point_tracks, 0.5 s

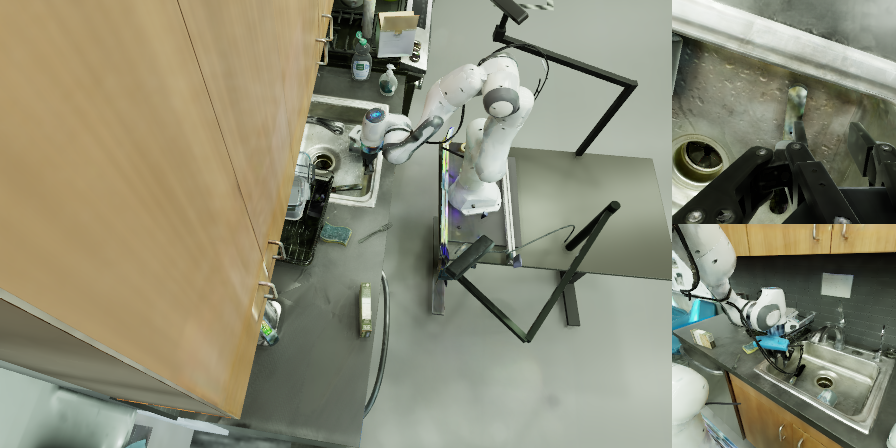R 123 -226 1987, -3 43 90, 14 90 -42, 37. Camera 1856, 1 -45 -89
0: (369.0, 151.9, 1.879)
1: (365.1, 162.7, 1.999)
2: (367.4, 174.4, 1.975)

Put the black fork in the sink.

0: (374.3, 167.8, 1.819)
1: (369.8, 177.9, 1.940)
2: (373.3, 190.0, 1.916)
